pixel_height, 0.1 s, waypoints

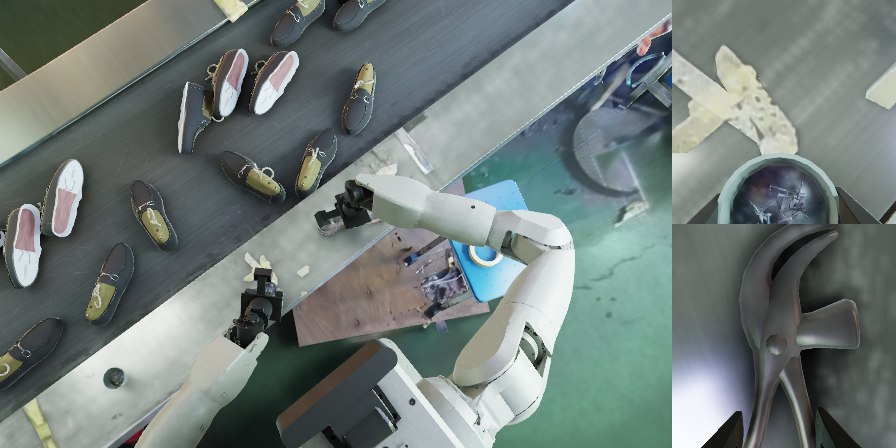R 35 1382 446, -13 99 -5, -39 0 92, 34. L -178 1347 236, 8 80 59, 99 -1 -12, 50. Camera 1404, 0 95 30, 100 0 0

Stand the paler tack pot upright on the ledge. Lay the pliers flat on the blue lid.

R356216047498501500466 L265292061500500501488
